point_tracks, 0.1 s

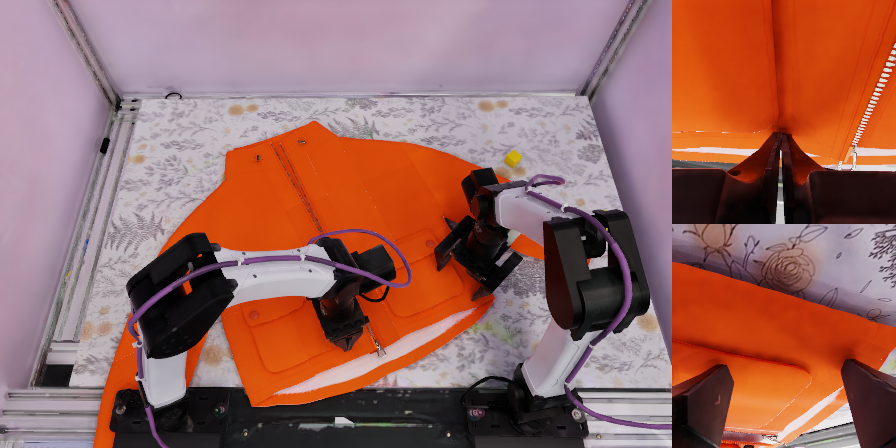R 242 110 1029, -1 51 86, 72 60 -35, 81. L 15 216 961, 1 51 86, 93 -32 18, 0. Camera 971, -2 -50 -86
0: (474.0, 251.3, 0.926)
1: (439.5, 264.0, 1.047)
2: (480.7, 296.8, 1.011)
10: (344.6, 319.0, 0.857)
11: (349.3, 340.0, 0.962)
12: (339.2, 344.0, 0.959)

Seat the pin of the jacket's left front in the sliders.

0: (472.4, 254.2, 0.938)
1: (439.6, 266.0, 1.059)
2: (479.7, 298.9, 1.022)
10: (336.6, 310.4, 0.872)
11: (342.1, 333.0, 0.976)
12: (332.0, 336.6, 0.973)
